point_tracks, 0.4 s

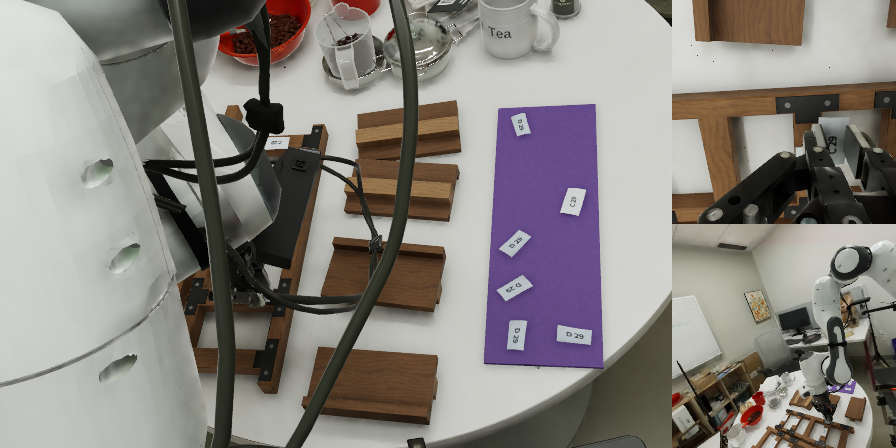R -94 77 965, 22 58 78, -21 81 -55, 20. Camera 853, -23 -57 -79
0: (223.9, 230.3, 0.871)
1: (261.2, 274.6, 0.976)
2: (252.1, 303.8, 0.954)

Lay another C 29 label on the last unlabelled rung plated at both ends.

0: (100.1, 240.4, 0.894)
1: (149.4, 285.7, 0.996)
2: (142.3, 305.6, 0.981)
